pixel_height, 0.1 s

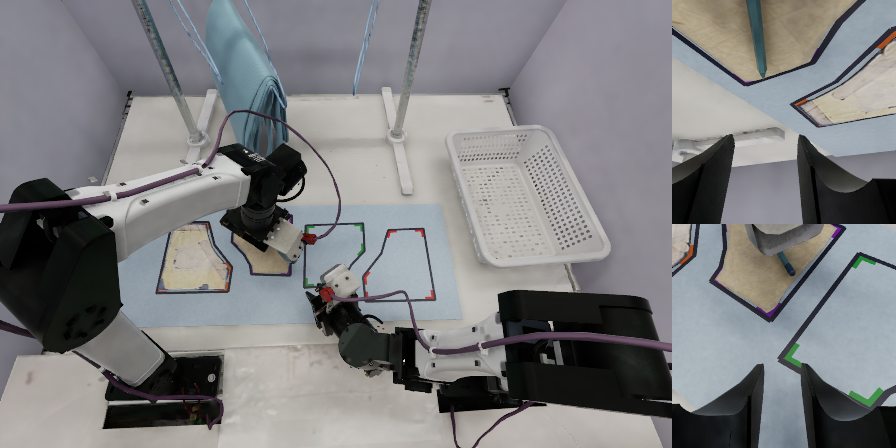R -25 627 162, -60 26 76, 79 7 61, 24. L -185 609 310, -24 96 15, -49 1 -87, 40. Camera 692, 2 90 44, 100 -3 0

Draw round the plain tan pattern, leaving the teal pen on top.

R314291064500500499501 L233219116499500500501
